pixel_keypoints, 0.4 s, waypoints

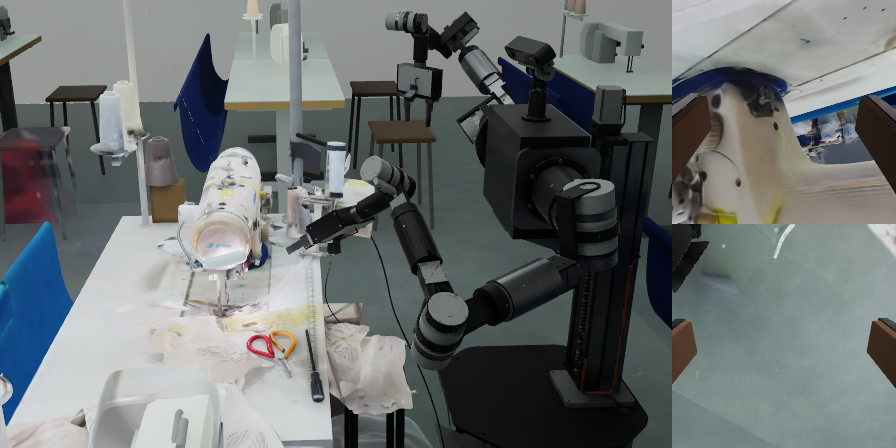R 249 -317 2556, -1 93 37, -70 -27 66, 74. L -80 51 1872, -75 43 51, -51 13 -85, 62. Base. Head 16 36. Camera 830, 0 -93 -36

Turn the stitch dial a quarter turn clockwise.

R583288500 L489507509449548527465509518 B500500500 E500500
